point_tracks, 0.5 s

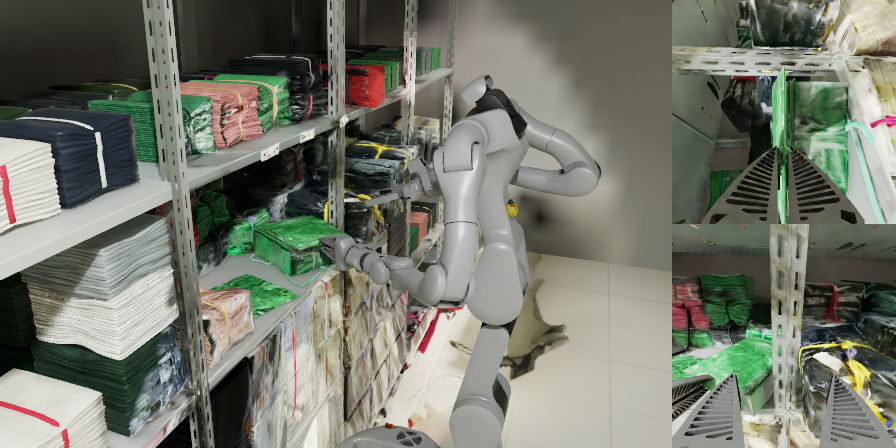R 135 -90 2120, -86 20 47, 39 -32 86, 119. L -43 61 2035, -57 -21 80, 4 96 28, 10. Camera 870, 0 -94 -34
0: (408.1, 189.6, 2.064)
1: (368.7, 203.5, 2.060)
2: (382.5, 192.0, 2.180)
10: (344.0, 251.6, 1.939)
11: (322.9, 246.9, 2.039)
12: (322.5, 238.2, 2.031)

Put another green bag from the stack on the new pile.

10: (342.5, 234.9, 1.931)
11: (321.3, 229.3, 2.029)
12: (321.1, 223.4, 2.023)
